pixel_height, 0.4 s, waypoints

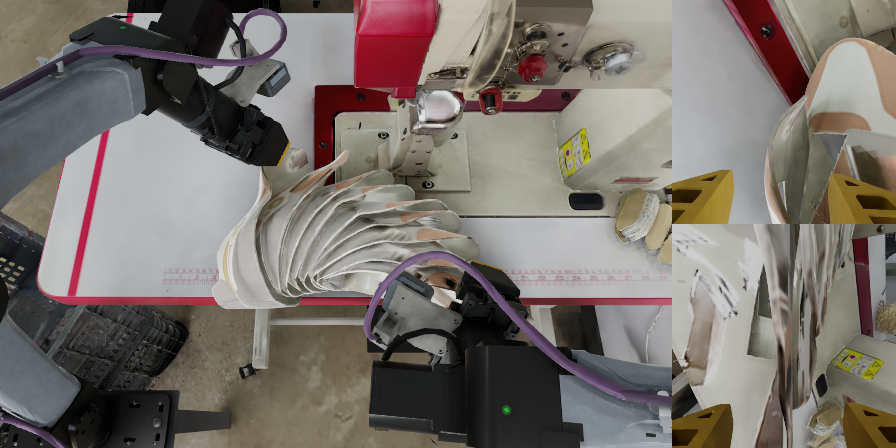R 151 548 135, 13 66 74, 27 -74 61, 46. L -95 572 343, 48 87 10, 76 -35 -54, 41. Camera 697, 0 93 37, 100 0 0

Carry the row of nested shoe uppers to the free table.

R460285142502499503499 L268161094497499502499
